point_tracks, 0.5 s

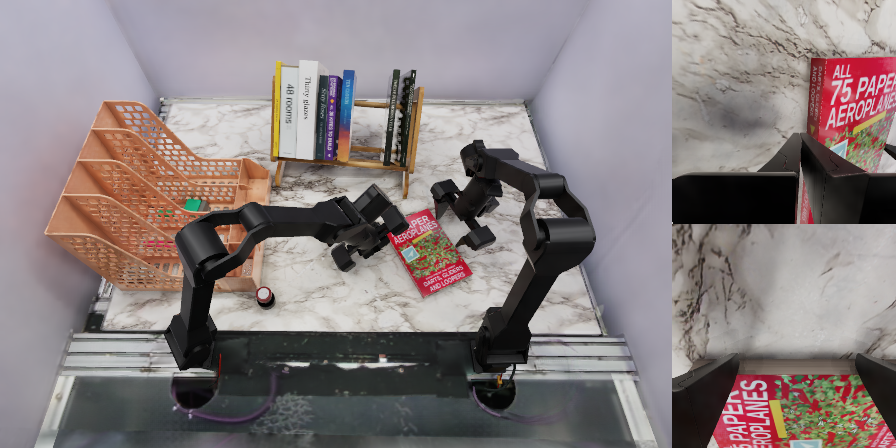R 280 16 954, -19 56 81, 42 79 -45, 83. L 110 53 919, 51 26 82, 76 -58 -29, 0. Camera 853, 1 -50 -87
0: (471.5, 200.7, 0.857)
1: (437.5, 214.2, 0.977)
2: (460.6, 247.1, 0.930)
10: (359.0, 234.5, 0.821)
11: (385.2, 243.8, 0.917)
12: (378.6, 248.5, 0.922)

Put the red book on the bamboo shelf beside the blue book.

0: (470.4, 200.5, 0.857)
1: (436.5, 214.0, 0.977)
2: (459.5, 246.8, 0.930)
10: (362.0, 235.9, 0.833)
11: (387.4, 244.9, 0.929)
12: (380.8, 249.5, 0.935)
